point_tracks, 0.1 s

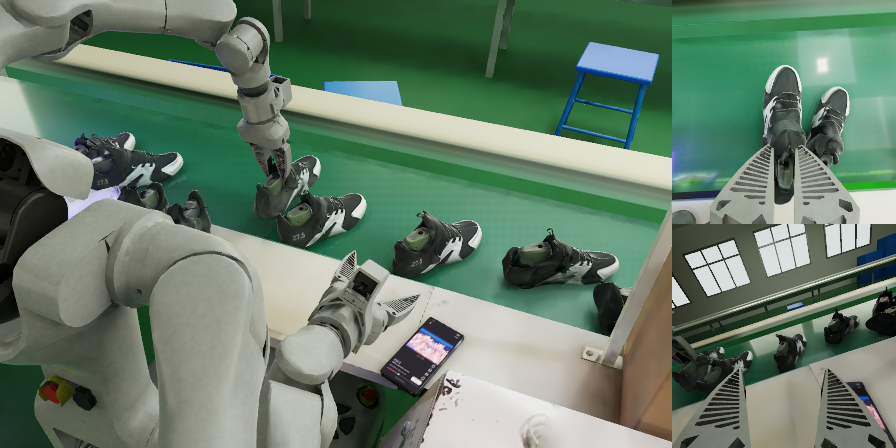R 81 93 988, 39 -26 88, 82 53 -20, 119. L -131 -112 1288, 10 62 78, 90 28 -33, 28. Camera 833, 0 -77 -64
0: (358.5, 305.5, 0.882)
1: (349.8, 256.1, 1.002)
2: (417.9, 301.1, 0.974)
10: (266.8, 133.7, 1.194)
11: (286.4, 176.3, 1.280)
12: (267.6, 170.8, 1.296)

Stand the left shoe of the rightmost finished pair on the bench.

10: (261.0, 116.3, 1.163)
11: (278.4, 160.4, 1.251)
12: (266.0, 156.6, 1.262)
